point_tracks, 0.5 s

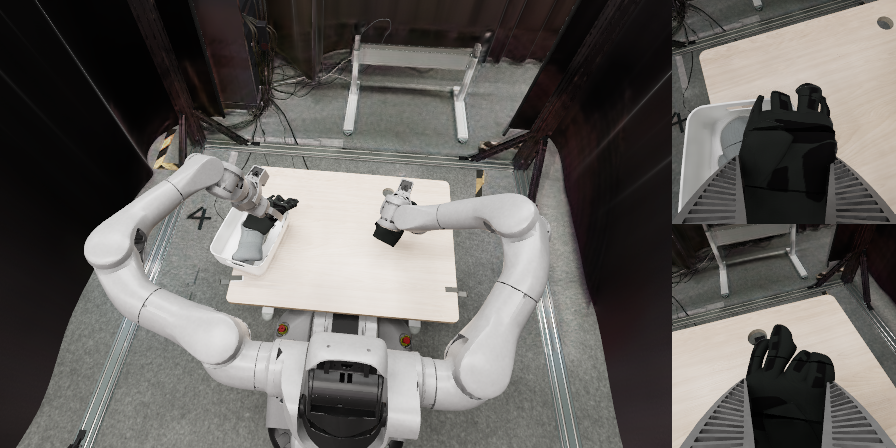R 220 -54 1364, 20 -6 98, 92 34 -17, 82. L -227 -36 1304, 14 22 97, 91 36 -21, 92. Camera 1299, 2 -52 -86
0: (398.2, 209.5, 1.247)
1: (386.0, 203.5, 1.373)
2: (414.0, 213.5, 1.355)
10: (254.7, 203.3, 1.188)
11: (282.0, 219.0, 1.292)
12: (252.4, 207.1, 1.316)

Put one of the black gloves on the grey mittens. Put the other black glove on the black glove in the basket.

0: (380.5, 204.3, 1.215)
1: (372.8, 198.9, 1.336)
2: (390.3, 204.5, 1.330)
10: (236.4, 214.7, 1.184)
11: (257.1, 223.3, 1.300)
12: (236.0, 219.9, 1.305)
